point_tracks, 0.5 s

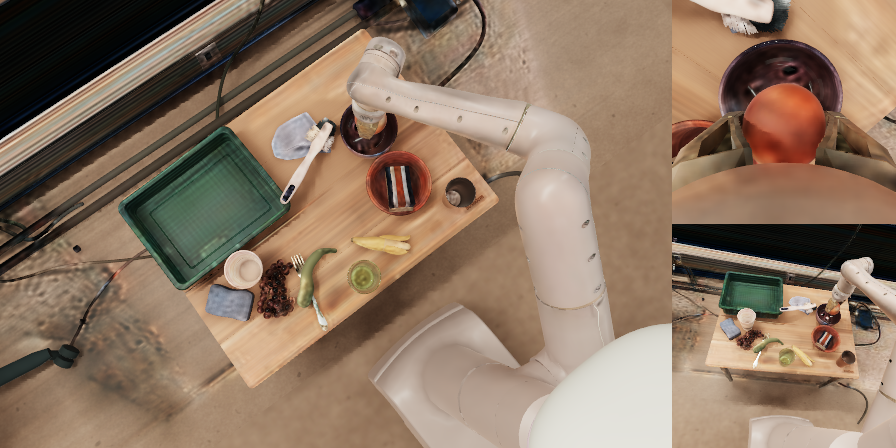R 81 -251 1267, -1 12 99, 26 -96 12, 85. Camera 1348, 1 -12 -99
0: (373.8, 102.2, 1.148)
1: (364.2, 140.2, 1.261)
2: (375.2, 99.2, 1.273)

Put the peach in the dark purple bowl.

0: (372.0, 111.2, 1.208)
1: (365.1, 139.3, 1.323)
2: (371.6, 114.9, 1.331)
